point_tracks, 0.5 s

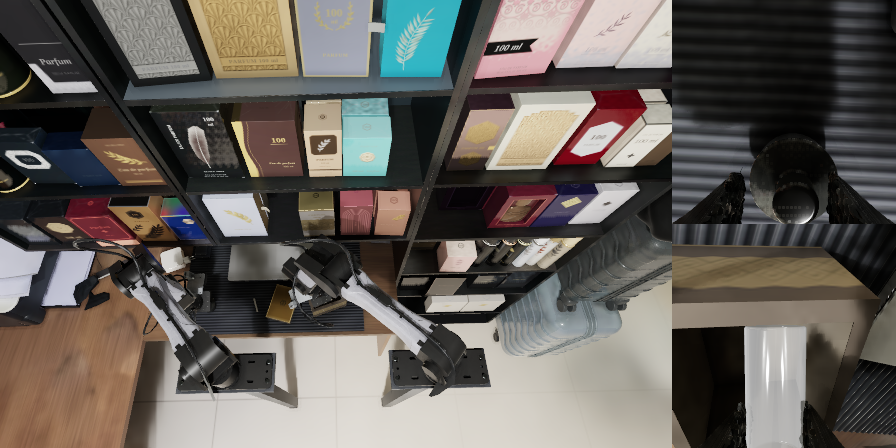R -46 230 1296, 16 27 95, -37 -87 32, 26. L -460 267 1321, 0 14 99, 100 -6 1, 43. Camera 1339, -2 -47 -88
0: (315.0, 287.4, 1.183)
1: (325.0, 297.8, 1.289)
2: (320.1, 285.3, 1.304)
10: (190.8, 302.9, 1.203)
11: (212.8, 300.2, 1.322)
12: (194.7, 301.3, 1.321)

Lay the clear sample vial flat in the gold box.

0: (315.8, 290.6, 1.213)
1: (324.8, 299.7, 1.321)
2: (320.4, 288.3, 1.333)
10: (191.5, 304.3, 1.203)
11: (213.6, 301.7, 1.322)
12: (195.8, 302.9, 1.322)
